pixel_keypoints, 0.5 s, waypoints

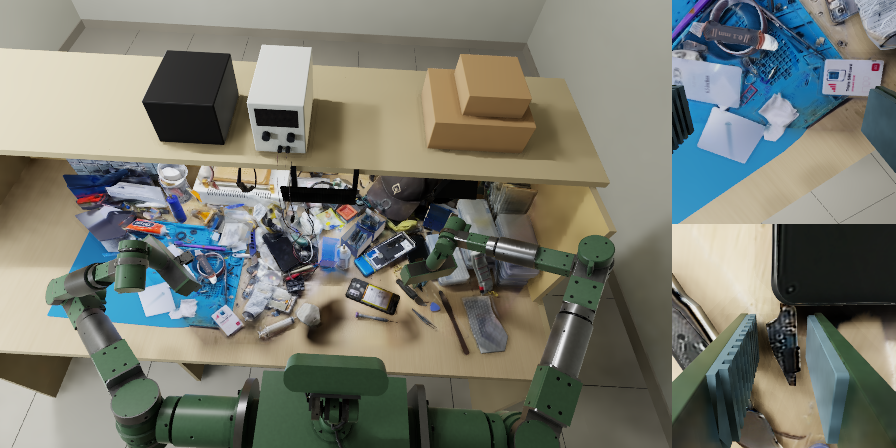R 270 193 1304, -7 47 88, 96 -19 18, 24. L -399 137 1061, 2 32 95, 71 66 -24, 86. Camera 1195, 3 -56 -83

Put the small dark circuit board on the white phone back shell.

R592568502579589504585587501 L334561500
